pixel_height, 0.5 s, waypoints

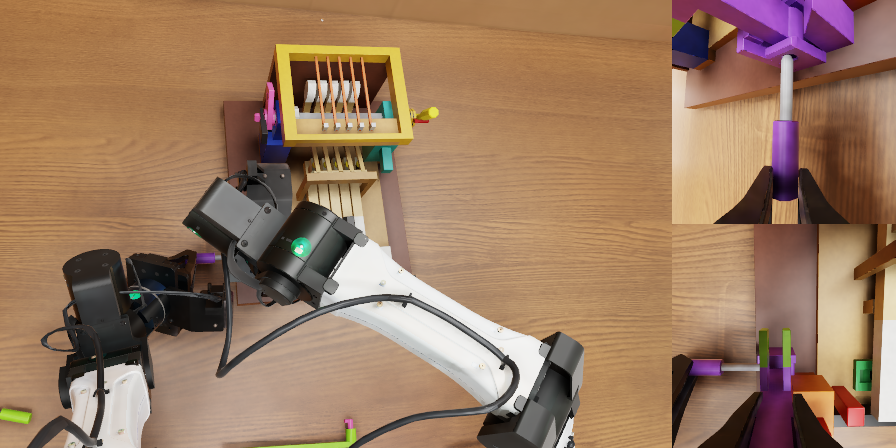R 70 733 188, -4 95 32, 99 0 11, 18. L -16 812 177, 43 61 66, 8 70 -71, 13. Camera 860, 22 93 28, 97 -23 0

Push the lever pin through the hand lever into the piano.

R259244126500500500482 L188265046500499500487
